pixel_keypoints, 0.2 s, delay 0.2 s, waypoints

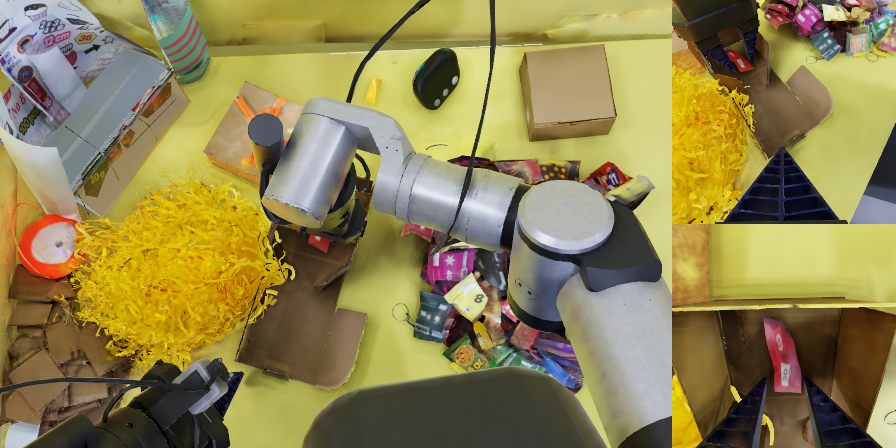R -22 12 1127, 0 20 98, 96 27 -6, 39. L -117 182 1007, 57 -33 75, 64 75 -16, 0. Camera 1122, 0 -20 -98

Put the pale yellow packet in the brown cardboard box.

R481466432460490439509510439 L330806501407738501397718501
